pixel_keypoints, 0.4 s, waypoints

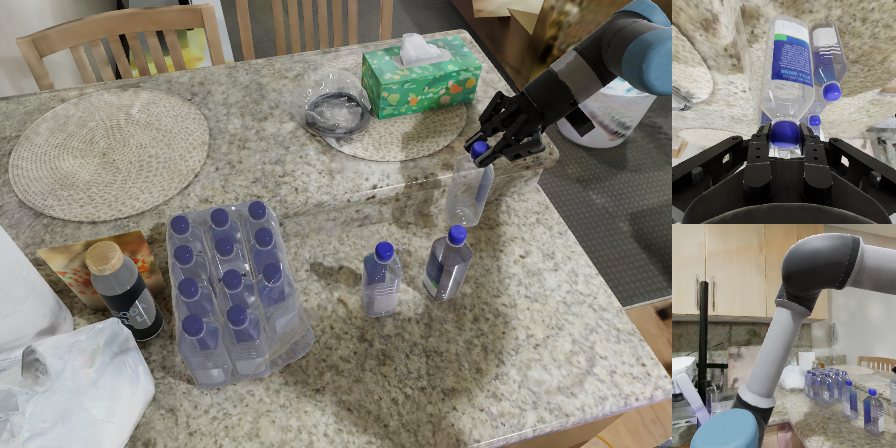R 238 -121 847, -72 58 39, 28 75 -59, 29. Camera 857, 0 -62 -78

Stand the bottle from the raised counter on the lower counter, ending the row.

R739385525674446514679459534
